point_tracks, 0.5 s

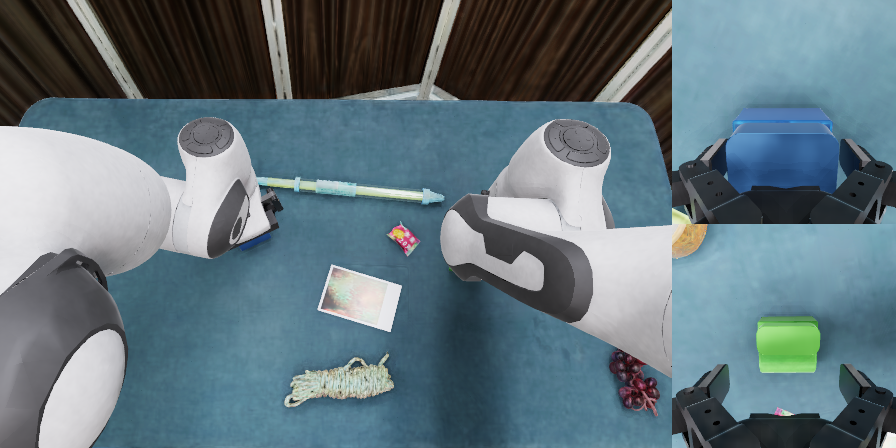R 255 29 797, -1 36 93, -25 90 -35, 85. L -170 8 888, -2 37 93, -89 41 -18, 85. Camera 854, 1 -36 -93
0: (507.5, 214.6, 0.685)
1: (487.1, 213.5, 0.815)
2: (478.5, 268.9, 0.779)
10: (236.7, 202.9, 0.777)
11: (222.6, 239.8, 0.879)
12: (272.9, 217.2, 0.898)

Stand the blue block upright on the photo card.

10: (237.0, 202.4, 0.776)
11: (223.7, 239.1, 0.879)
12: (273.8, 216.1, 0.897)
